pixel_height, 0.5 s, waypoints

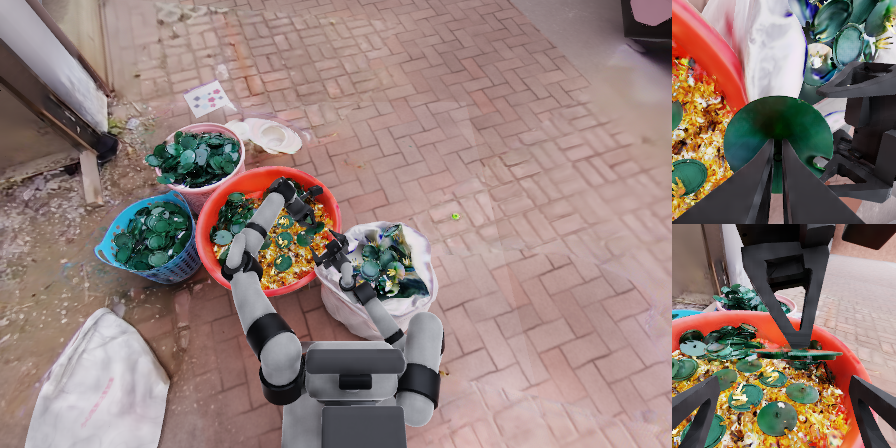R -47 1119 538, -62 6 79, 78 -11 62, 89. L -74 1107 589, 56 79 -26, 48 -56 -68, 6. Camera 1755, 0 88 47, 100 -1 0

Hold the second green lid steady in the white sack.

R321240636500500500501 L314228650499499501497
